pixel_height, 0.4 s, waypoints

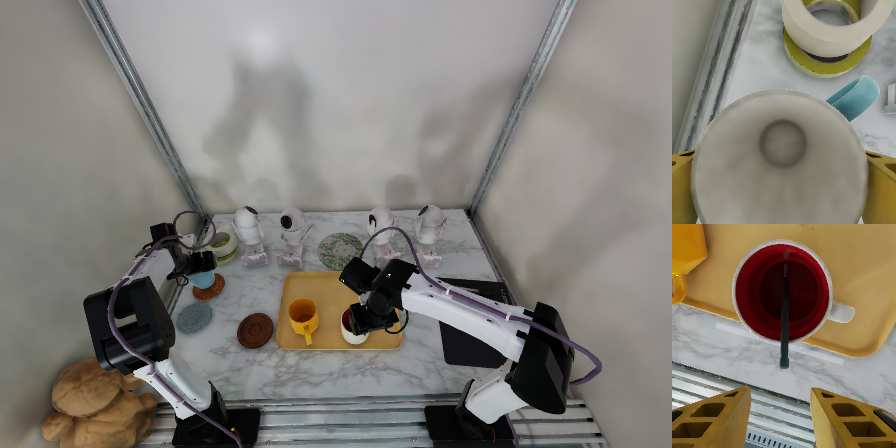R 61 692 300, -15 99 7, 95 12 28, 36. L -473 732 521, -14 86 49, 96 -1 28, 82. Camera 841, -2 72 69, 100 2 0

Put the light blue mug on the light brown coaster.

R367327149500500500499 L198271095498500499459
